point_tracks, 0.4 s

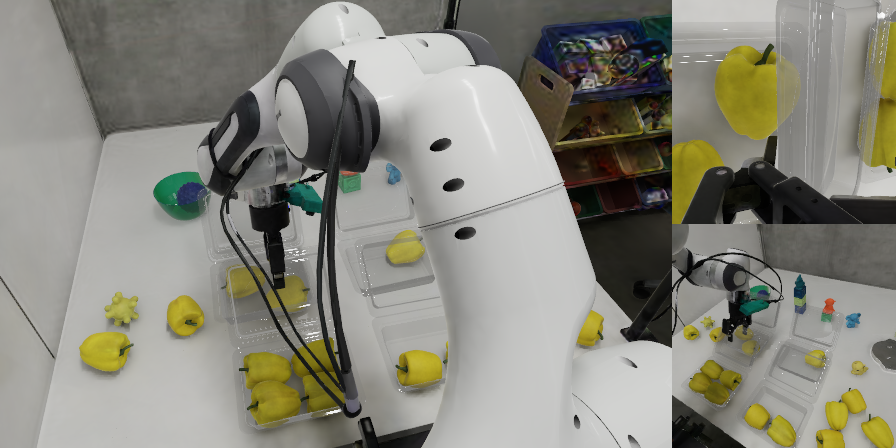R -118 111 982, 7 94 34, 21 32 -92, 85. Camera 860, 0 -75 -66
0: (270.8, 223.4, 0.941)
1: (275.5, 268.2, 1.031)
2: (280.6, 290.5, 0.934)

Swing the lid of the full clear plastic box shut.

0: (272.6, 221.1, 0.896)
1: (278.0, 269.9, 0.982)
2: (282.8, 291.7, 0.883)
